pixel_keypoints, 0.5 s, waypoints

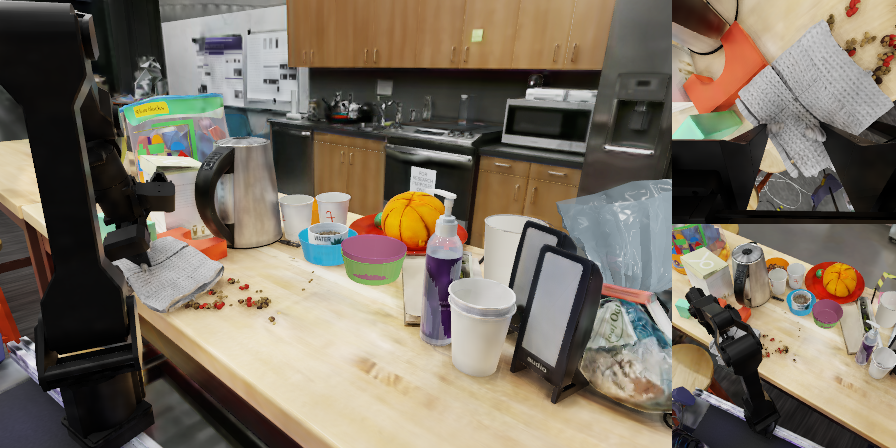R -327 49 755, 15 80 59, 32 52 -79, 53. Camera 357, 0 -94 -33

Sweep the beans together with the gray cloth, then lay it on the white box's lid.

R296459483327531482326565487
